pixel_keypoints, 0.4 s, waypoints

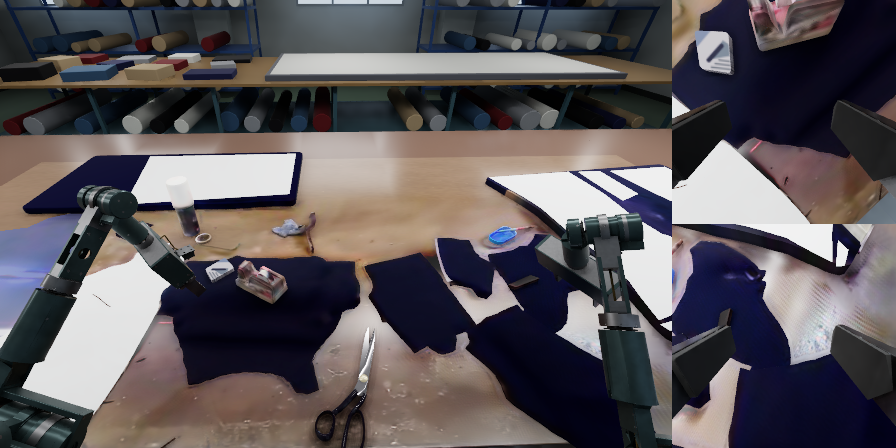R 561 148 740, 55 48 69, 45 52 -72, 80. L -345 133 760, 24 62 74, 70 41 -58, 80. Base. Head 0 36. Camera 692, 0 -81 -58

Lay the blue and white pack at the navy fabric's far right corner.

R739566500721576497761616504 L323542500 B520504499
